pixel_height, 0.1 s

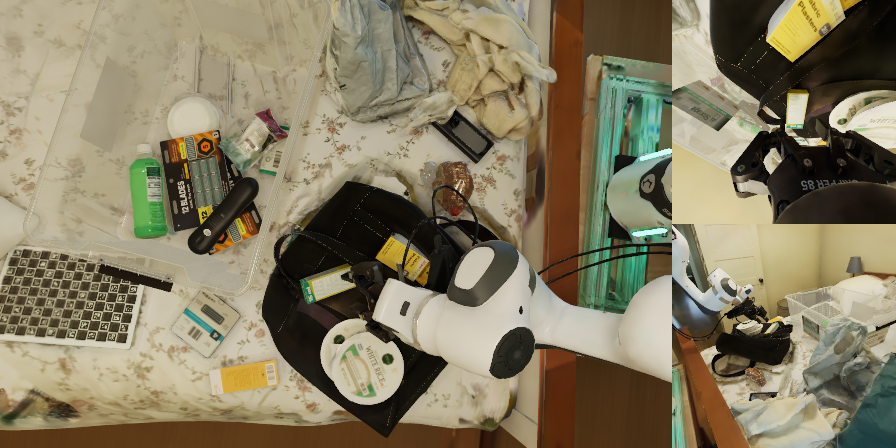R 29 880 -6, -55 81 21, 24 39 -89, 58. Camera 1038, 0 99 13, 100 0 0

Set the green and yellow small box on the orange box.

R347290145500501500501
